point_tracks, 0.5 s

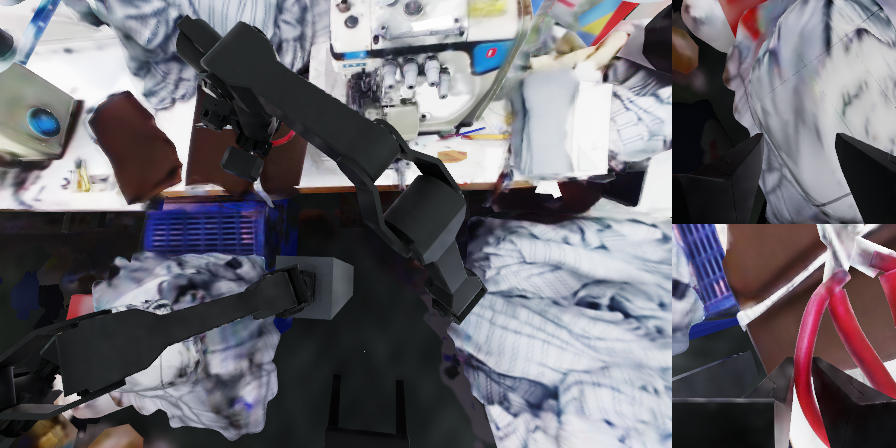R -146 -163 527, -20 7 98, 35 -93 14, 9. L -528 307 518, -18 29 94, 47 -82 34, 44. Camera 615, -13 -18 -97
0: (257.3, 113.5, 0.410)
1: (260.0, 148.8, 0.525)
2: (265.6, 135.9, 0.529)
10: (5.2, 401.7, 0.405)
11: (79.4, 364.4, 0.529)
12: (52.8, 397.6, 0.507)

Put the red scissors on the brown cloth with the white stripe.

0: (243.3, 124.5, 0.501)
1: (248.3, 152.5, 0.616)
2: (251.0, 144.7, 0.619)
10: (5.0, 402.0, 0.405)
11: (79.4, 364.2, 0.529)
12: (52.4, 398.0, 0.507)
